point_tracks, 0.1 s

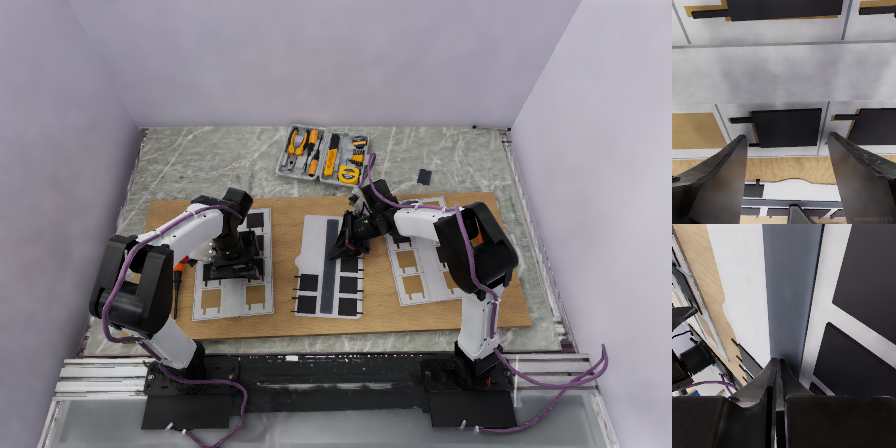R -8 76 1035, -76 31 57, 65 39 65, 0. L -205 102 1010, -2 52 85, -12 -85 51, 61. Camera 964, 2 -50 -86
0: (370.7, 240.1, 0.966)
1: (330.1, 252.5, 1.028)
2: (335.3, 255.1, 1.041)
10: (244.9, 241.8, 0.907)
11: (253.2, 250.7, 1.030)
12: (253.7, 280.0, 0.989)

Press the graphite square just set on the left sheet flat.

0: (371.3, 241.0, 0.970)
1: (331.9, 253.5, 1.036)
2: (337.2, 256.1, 1.048)
10: (243.1, 239.1, 0.889)
11: (252.7, 245.1, 1.014)
12: (253.6, 275.8, 0.977)
